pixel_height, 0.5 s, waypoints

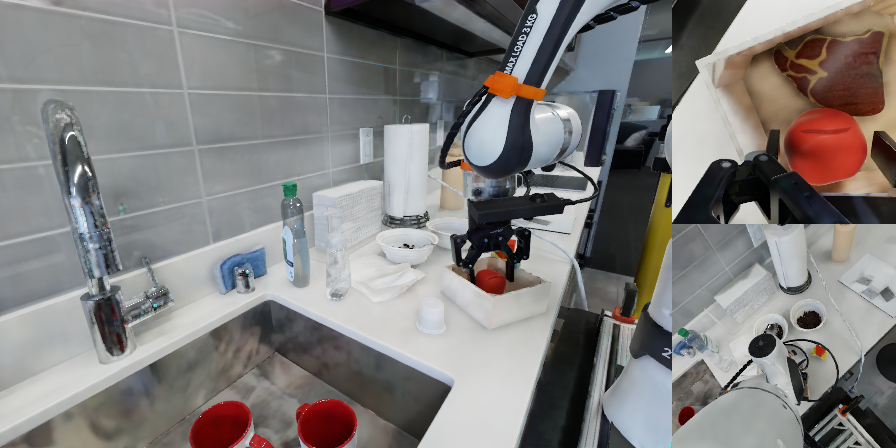R 292 315 568, 9 99 -9, -99 10 3, 66. Camera 353, -1 31 95, 100 4 0

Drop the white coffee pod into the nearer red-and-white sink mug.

R490257090501500501500
